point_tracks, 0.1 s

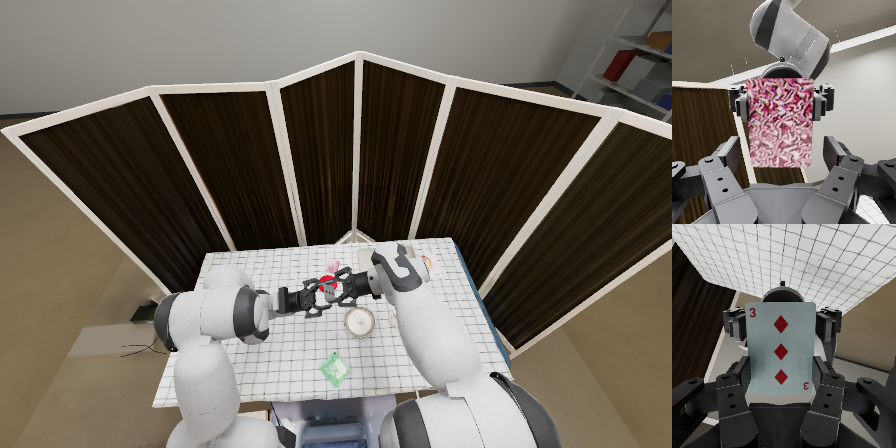R -21 233 918, -89 29 34, 12 88 -45, 51. L -31 254 953, 89 -30 -34, 12 88 -45, 70. Camera 1158, -3 -68 -73
0: (362.2, 284.0, 0.876)
1: (328.9, 281.3, 0.934)
2: (331.2, 302.0, 0.901)
10: (299.1, 301.3, 0.994)
11: (328.7, 307.6, 0.933)
12: (326.0, 282.3, 0.973)

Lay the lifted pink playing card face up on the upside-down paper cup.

0: (365.0, 283.5, 0.875)
1: (331.9, 282.5, 0.931)
2: (334.0, 300.3, 0.903)
10: (294.8, 301.0, 0.992)
11: (324.2, 307.4, 0.931)
12: (321.7, 282.1, 0.972)
